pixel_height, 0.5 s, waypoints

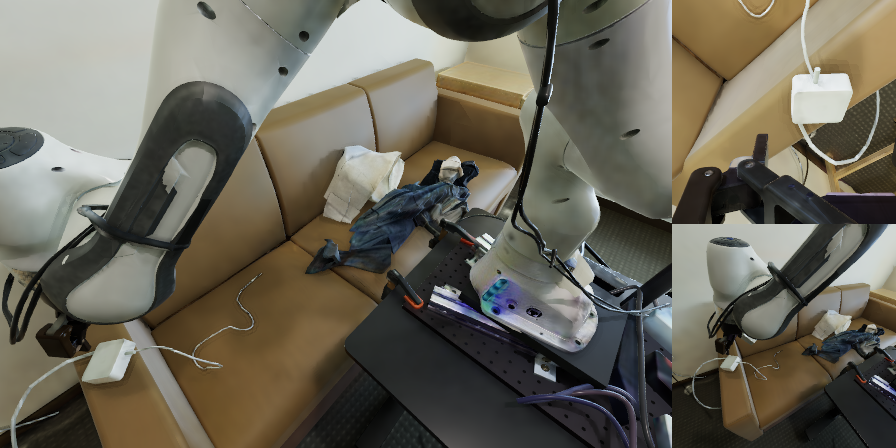R -395 456 240, -29 96 2, 2 3 -100, 89. Camera 876, 0 69 72, 100 0 0

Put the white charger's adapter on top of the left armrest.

R101320425500500500501
